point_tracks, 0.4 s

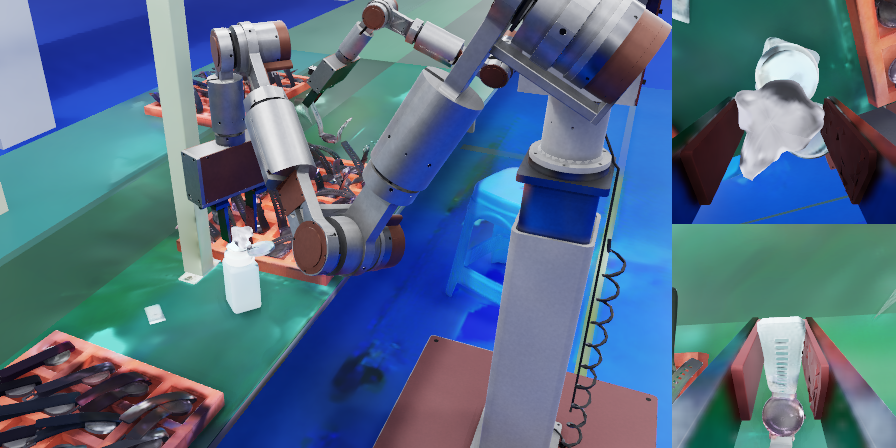R -70 -334 1759, -55 57 60, 44 -41 80, 19. L -162 7 1082, 1 87 50, 73 -35 59, 44. Camera 701, 0 -87 -49
0: (334.8, 68.7, 1.686)
1: (306.8, 102.5, 1.743)
2: (313.7, 98.7, 1.774)
10: (232.7, 162.7, 1.022)
11: (254.3, 221.8, 1.101)
12: (223.2, 235.3, 1.063)

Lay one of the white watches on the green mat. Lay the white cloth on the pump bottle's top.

0: (334.3, 75.2, 1.695)
1: (308.0, 108.4, 1.757)
2: (312.8, 105.7, 1.779)
10: (232.4, 167.5, 1.049)
11: (253.5, 225.0, 1.128)
12: (223.2, 237.9, 1.091)
